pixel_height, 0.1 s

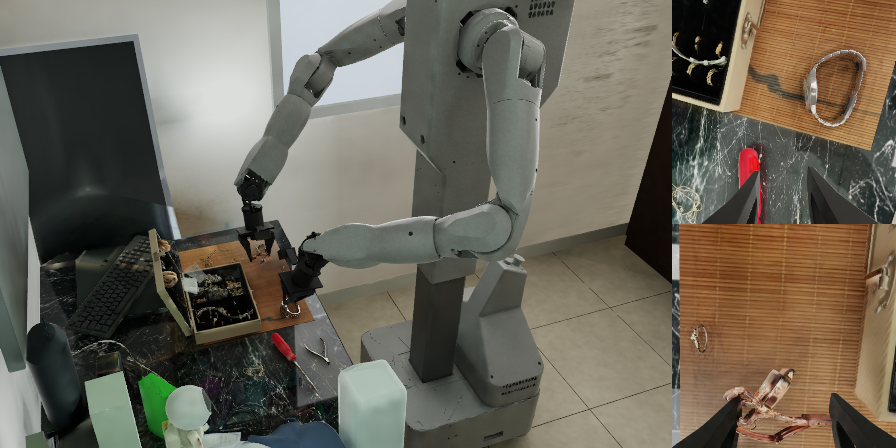R -231 1252 1658, 12 94 -32, -93 -1 -38, 54. L -121 1197 1392, -35 92 19, 83 21 52, 29. Base. Camera 1304, 0 56 83, 100 0 0

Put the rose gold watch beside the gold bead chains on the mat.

R263261035500500500459 L293302120499500501501 B500500500
